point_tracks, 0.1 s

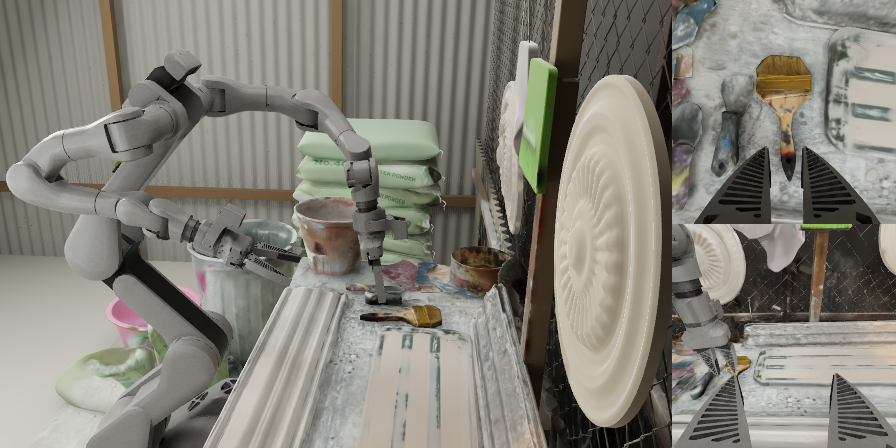R -105 108 1595, 93 37 2, -12 35 -93, 118. L 122 187 1795, 16 95 27, -3 28 -96, 42. Camera 865, 0 -94 -34
0: (245.0, 251.1, 1.594)
1: (297.0, 258.0, 1.660)
2: (286.5, 281.9, 1.531)
10: (374.9, 251.8, 1.762)
11: (381.7, 298.3, 1.765)
12: (380.9, 289.5, 1.824)

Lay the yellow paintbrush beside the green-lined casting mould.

10: (374.8, 245.8, 1.757)
11: (381.9, 292.5, 1.758)
12: (381.0, 283.7, 1.819)
